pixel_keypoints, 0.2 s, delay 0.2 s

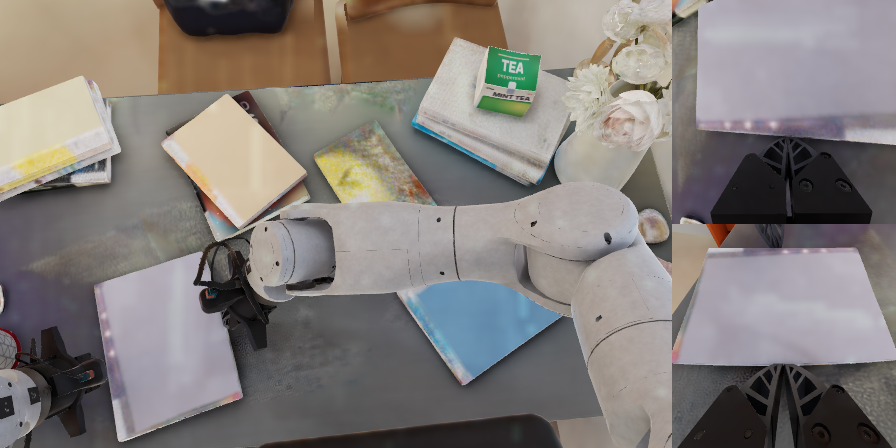R -165 147 863, -50 46 73, -32 -89 34, 0. L -357 218 840, 16 2 99, 32 95 -7, 0. Camera 881, 0 -34 -94

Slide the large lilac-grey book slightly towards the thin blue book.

R424626480393669485390650485 L228724505283707504280688504
